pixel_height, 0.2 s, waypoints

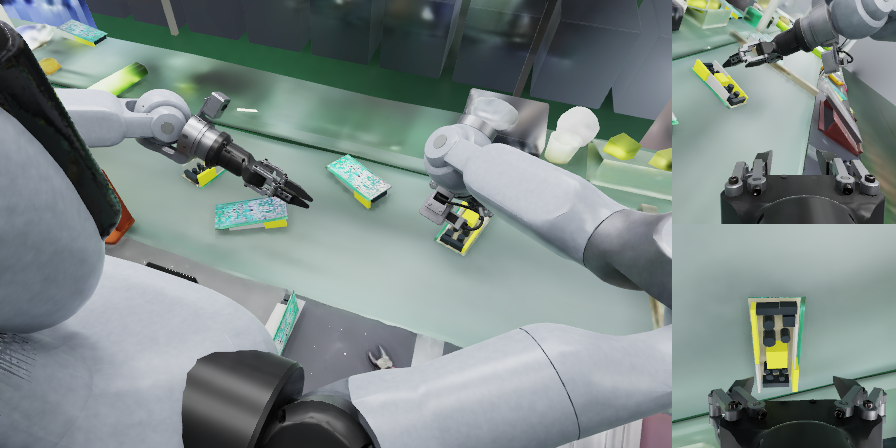R 266 672 600, 29 84 46, -81 -5 59, 88. L -55 591 531, 86 38 -34, -8 -56 -82, 50. Camera 755, 0 78 63, 100 0 0

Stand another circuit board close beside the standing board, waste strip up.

R468205078495502499501 L309182167477474498501
